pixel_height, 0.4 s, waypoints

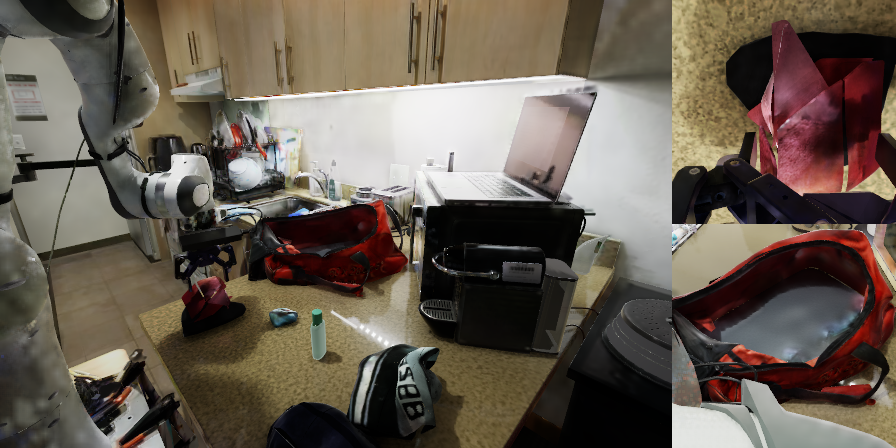R -349 439 766, -1 100 -1, -84 -1 -54, 88. Camera 530, -1 33 94, 100 2 0

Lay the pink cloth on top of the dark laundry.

R205260170500500499501
